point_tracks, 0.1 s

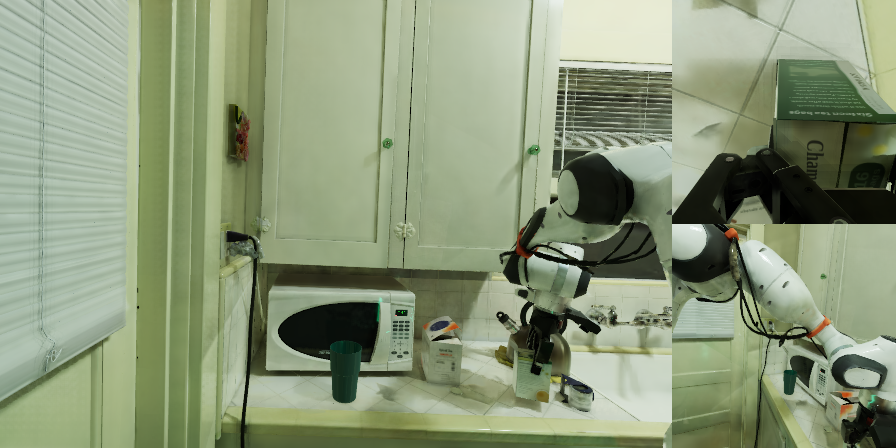R 542 391 895, -20 97 10, -35 2 -94, 65. Camera 511, 4 -100 -4
0: (544.1, 324.9, 0.883)
1: (529.4, 359.8, 0.934)
2: (536.0, 372.9, 0.855)

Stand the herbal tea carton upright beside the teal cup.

0: (543.0, 325.3, 0.883)
1: (529.9, 363.1, 0.915)
2: (533.3, 370.0, 0.874)
